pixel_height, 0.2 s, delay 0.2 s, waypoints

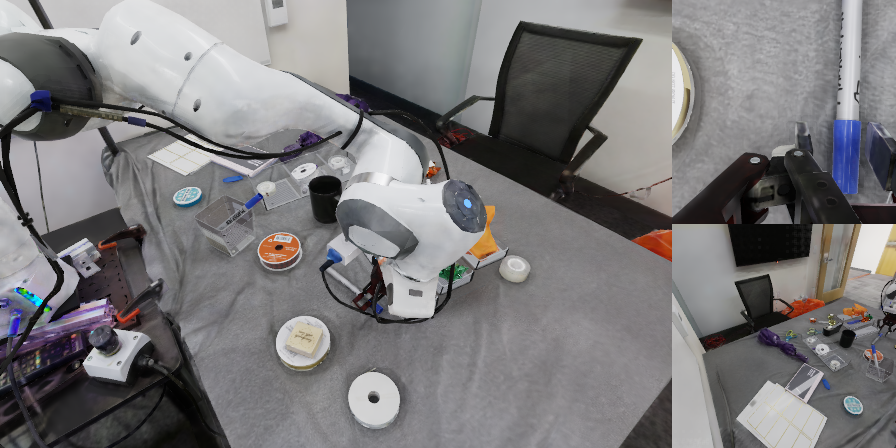R 28 582 423, -32 90 29, 71 3 70, 38. Camera 615, -4 67 74, 100 6 0

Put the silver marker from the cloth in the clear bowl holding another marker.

R372302016501503497501
